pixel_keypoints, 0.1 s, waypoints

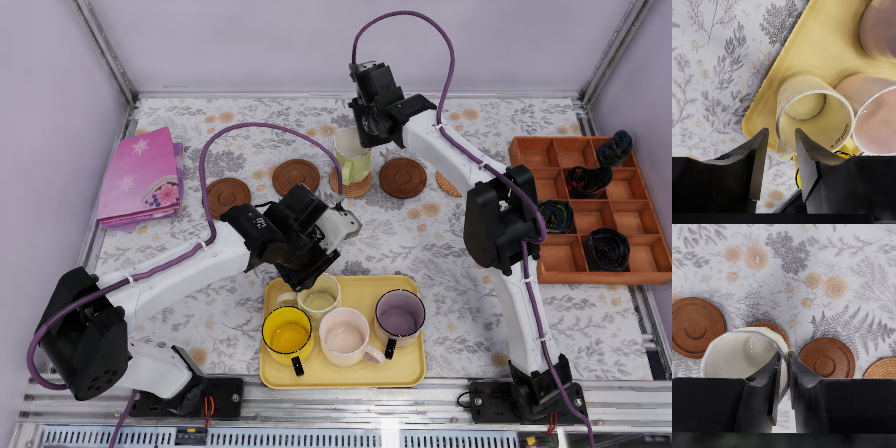R 68 -186 1074, -19 -19 96, 95 -27 13, 9. L -54 94 925, 38 27 89, 54 71 -45, 29. Camera 954, -2 -51 -86

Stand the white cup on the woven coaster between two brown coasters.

R548379510527378509536374508 L443560518483593515467560517
